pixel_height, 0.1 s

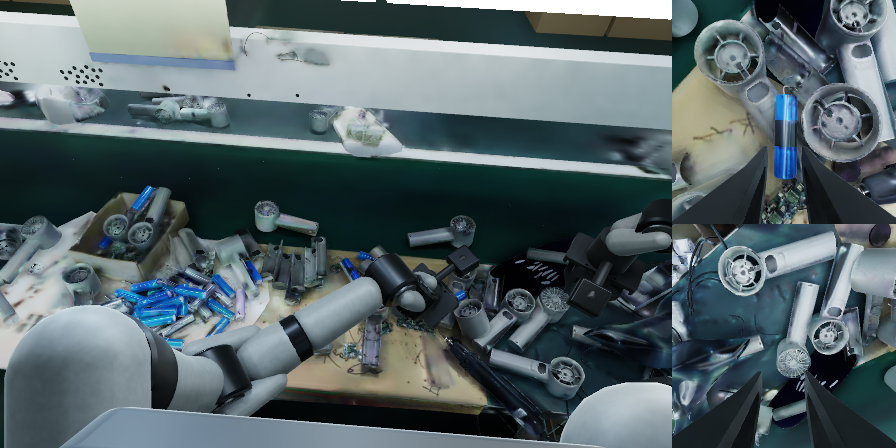R 424 592 402, 0 100 1, -78 0 62, 33. L 229 708 454, 56 77 31, 48 0 -88, 26. Camera 758, 2 73 68, 100 -3 0

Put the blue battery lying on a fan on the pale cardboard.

R579293166500500500502 L443302050500500500498
